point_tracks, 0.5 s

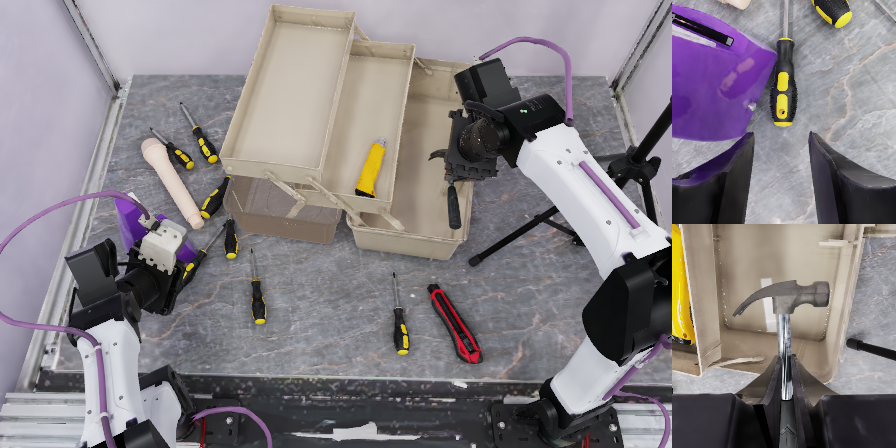R 191 -86 916, -11 -1 99, 98 16 11, 8. L -290 95 974, 27 -31 91, 89 44 -11, 38. Camera 962, -3 -50 -87
0: (478.6, 164.4, 0.797)
1: (444.0, 170.1, 0.914)
2: (460.6, 173.0, 0.917)
10: (127.8, 309.8, 0.865)
11: (184.0, 286.3, 0.971)
12: (155.4, 271.2, 0.977)

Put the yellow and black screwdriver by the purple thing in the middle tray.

0: (486.4, 136.4, 0.840)
1: (450.3, 121.2, 0.948)
2: (460.7, 123.9, 0.953)
10: (127.9, 309.9, 0.865)
11: (183.8, 286.2, 0.971)
12: (155.7, 271.2, 0.977)
